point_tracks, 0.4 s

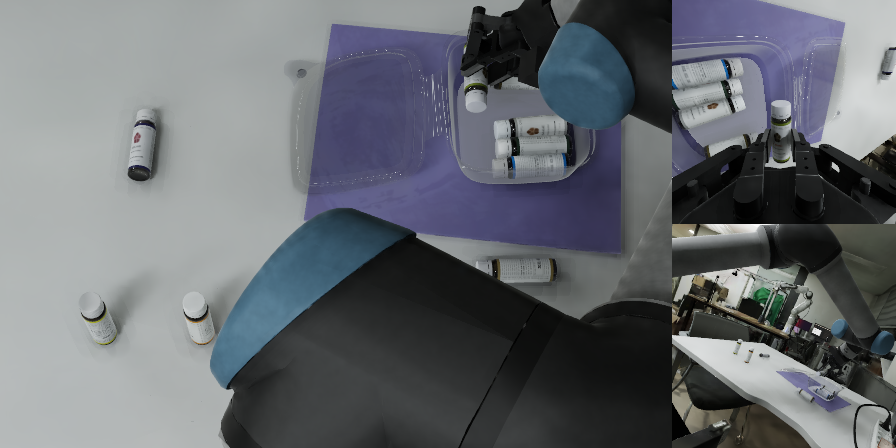R 153 -160 1118, -43 21 88, -89 -25 -38, 22. Camera 1007, 0 -48 -88
0: (559.6, 23.0, 1.013)
1: (504.2, 72.5, 1.126)
2: (469.7, 59.9, 1.110)

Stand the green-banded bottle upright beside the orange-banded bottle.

0: (561.3, 15.8, 1.004)
1: (496.7, 62.5, 1.113)
2: (480.0, 56.4, 1.106)
